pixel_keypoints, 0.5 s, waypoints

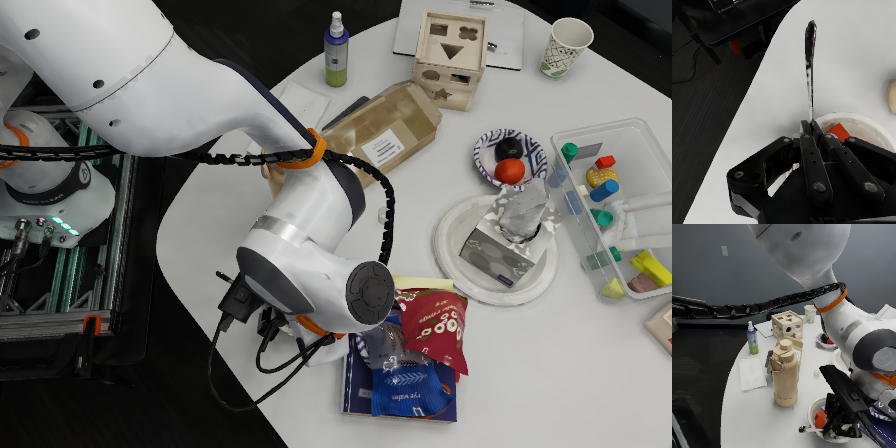R -113 132 843, -45 16 88, 46 -80 38, 6. Camera 909, 0 -43 -90

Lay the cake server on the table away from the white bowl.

R459610496429621497435606495
